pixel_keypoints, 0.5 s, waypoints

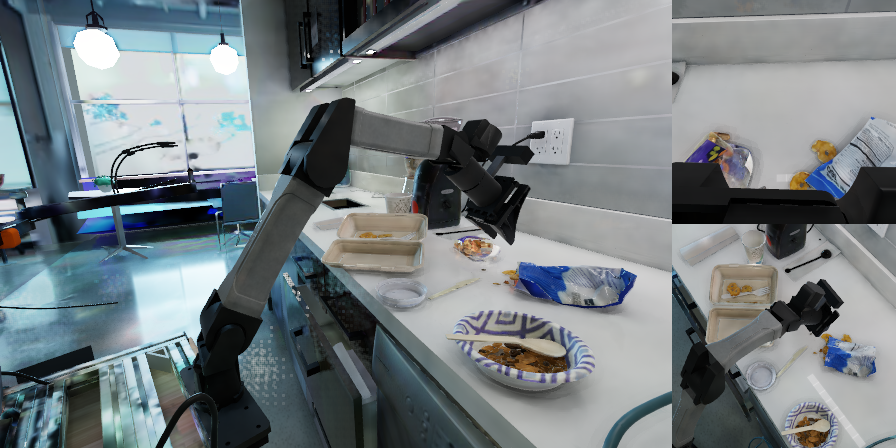R 343 27 698, 75 54 38, 30 22 -93, 44. Camera 283, -4 -97 -23

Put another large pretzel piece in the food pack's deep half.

R635483500659526493680538501
